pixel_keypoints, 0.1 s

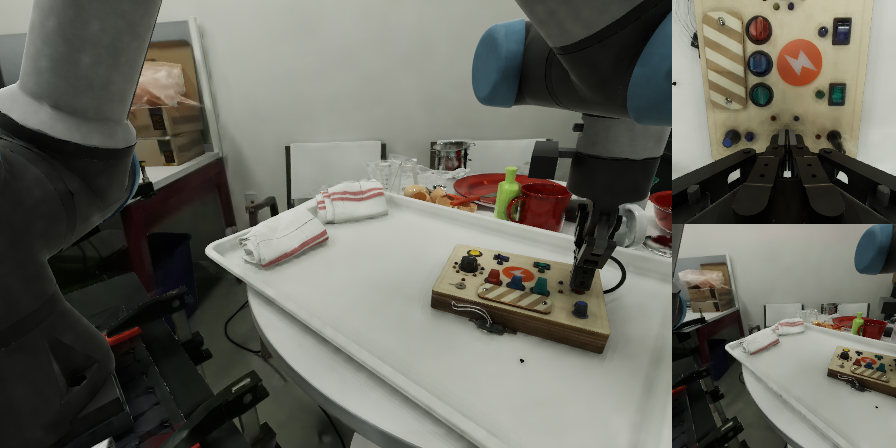R 311 63 436, 5 91 40, 50 -37 78, 1. Camera 313, -6 -91 -40

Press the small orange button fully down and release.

R769443501745584505744574497
